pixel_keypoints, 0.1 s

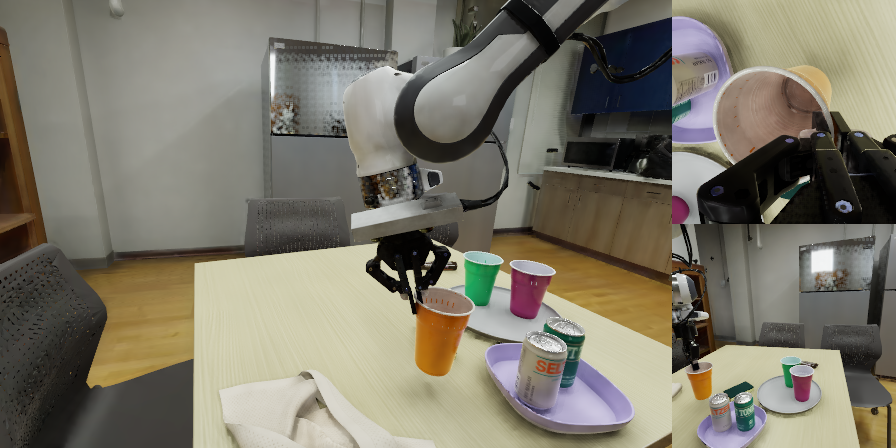R 127 126 517, 25 95 20, -96 22 17, 8. Camera 403, 3 -97 -26

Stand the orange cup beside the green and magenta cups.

R566514493589618498574621496
